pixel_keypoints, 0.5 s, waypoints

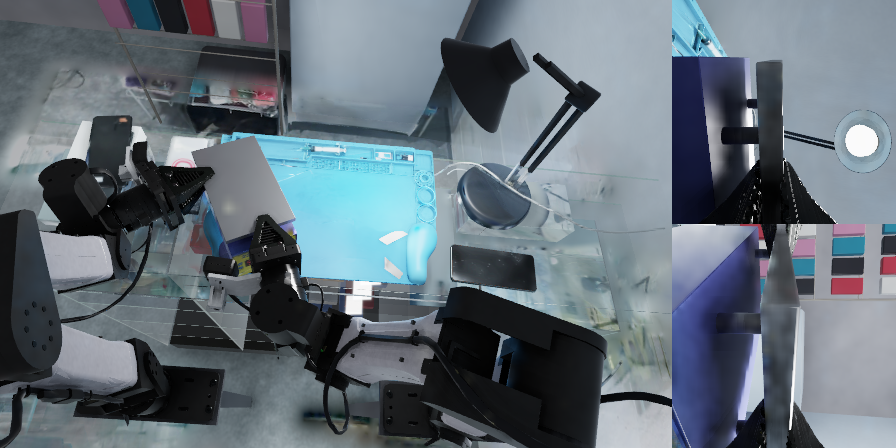R -107 -1 610, -31 -81 49, 9 -54 -84, 9. L -207 -78 649, 78 -47 41, 11 -55 -83, 9. Camera 714, 8 -41 -91

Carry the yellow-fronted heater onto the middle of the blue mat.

R479609490488496478491488488 L372389509451368472451378465
